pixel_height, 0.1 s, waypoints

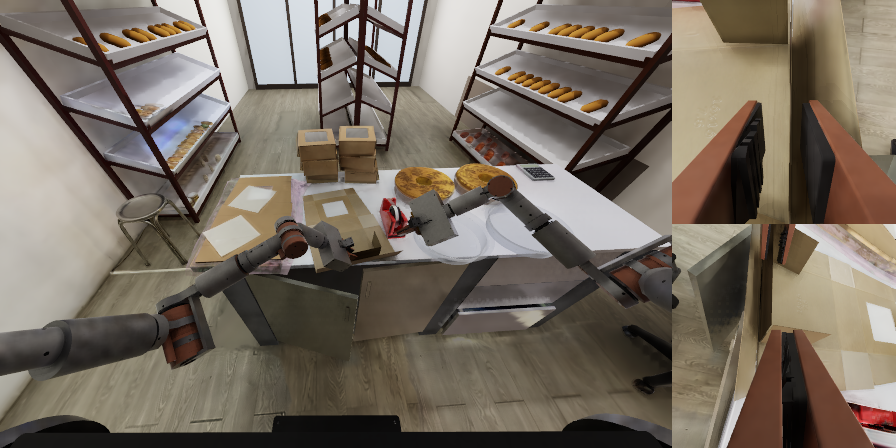R 210 534 503, -72 69 10, -25 -38 89, 0. L 49 618 481, 62 74 26, 28 10 -95, 17. Base. Camera 684, 0 70 71, 100 0 0

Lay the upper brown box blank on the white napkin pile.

R402232150499500500500 L353255060500501499483 B500500500
